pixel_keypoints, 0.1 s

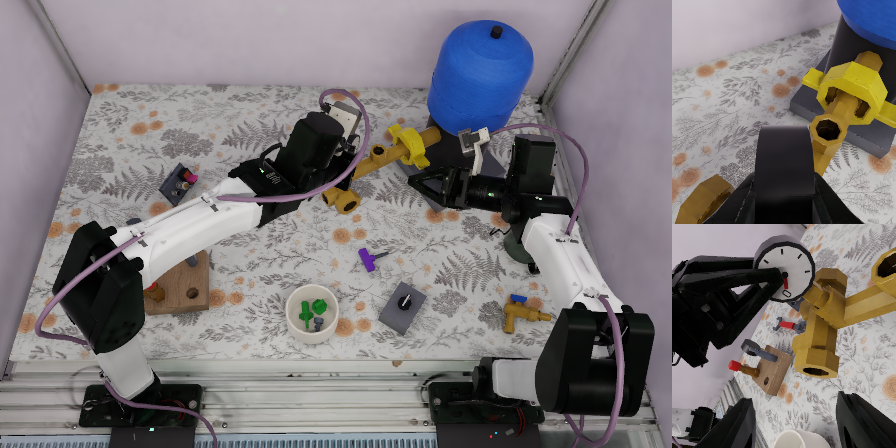R 141 -72 858, -90 -20 38, 39 -4 92, 38. L 16 -134 885, 41 -40 82, 88 40 -24, 22. Camera 956, 4 -49 -87

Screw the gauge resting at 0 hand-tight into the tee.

R654455500578436497586438502 L468412514517402504510392500
